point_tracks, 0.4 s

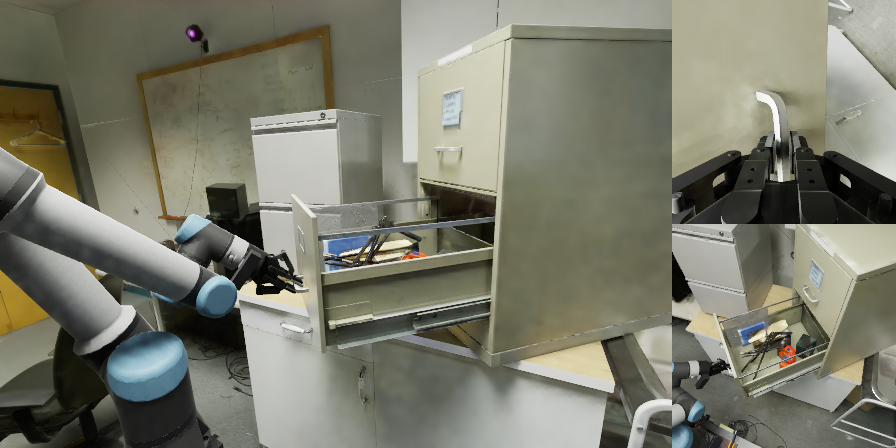R -107 157 839, 78 50 36, -57 82 9, 12. Camera 563, -6 -97 -23
0: (253.9, 263.3, 0.796)
1: (298.1, 279.6, 0.838)
2: (291.1, 289.7, 0.841)

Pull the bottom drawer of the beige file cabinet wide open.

0: (251.7, 264.5, 0.792)
1: (294.6, 282.8, 0.837)
2: (290.3, 289.2, 0.837)
